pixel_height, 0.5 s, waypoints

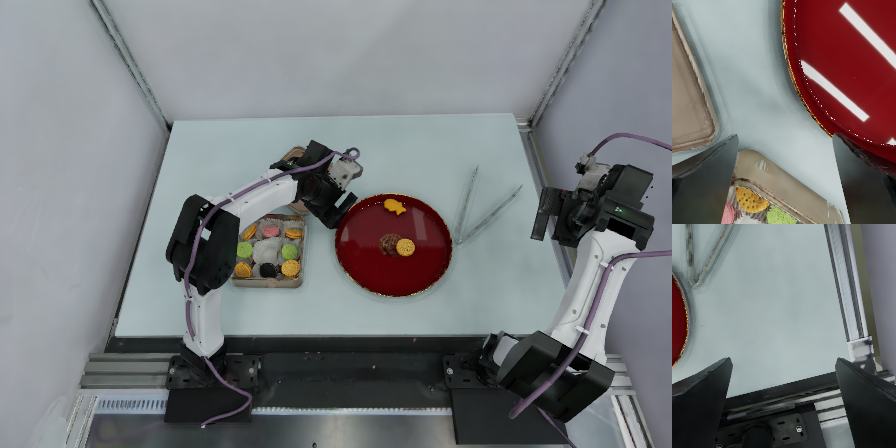R 427 738 397, 15 82 55, 96 0 -27, 85. L -47 888 555, 39 87 30, 64 -3 -77, 77. Camera 967, -3 86 51, 100 3 0

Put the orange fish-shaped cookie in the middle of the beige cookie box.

R559236229500500500500 L393198054523428490500
